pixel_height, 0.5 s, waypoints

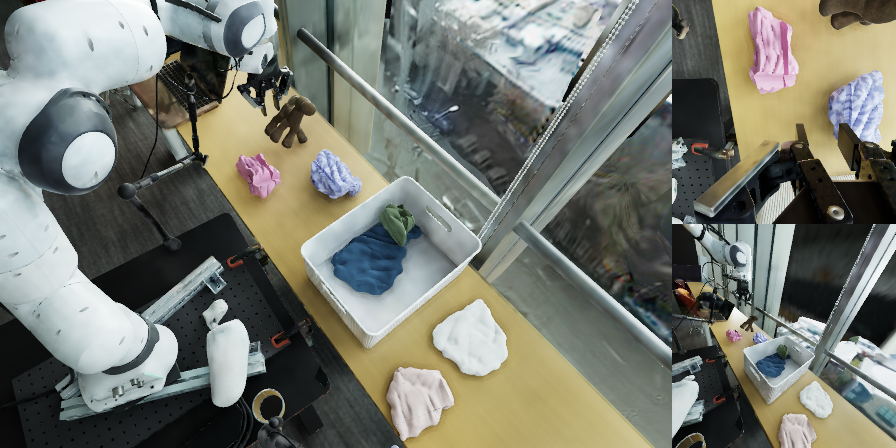R -167 704 755, 0 100 0, 85 1 53, 33. Camera 1033, 0 86 51, 100 0 0

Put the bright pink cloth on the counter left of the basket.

done
